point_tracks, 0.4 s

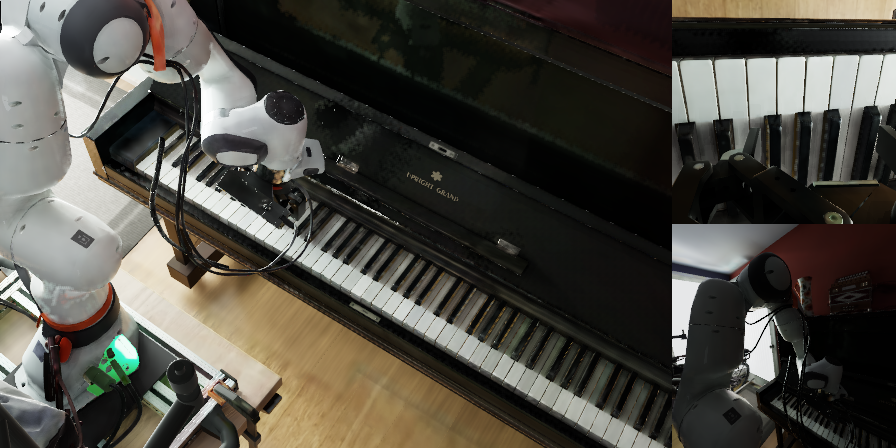R -138 -33 1503, -16 46 87, -82 -56 15, 88. Camera 1240, 0 -58 -81
0: (273.7, 177.5, 1.399)
1: (290.0, 222.6, 1.495)
2: (247.7, 193.2, 1.511)

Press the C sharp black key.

0: (289.8, 183.2, 1.416)
1: (303.8, 228.1, 1.512)
2: (261.9, 198.7, 1.527)
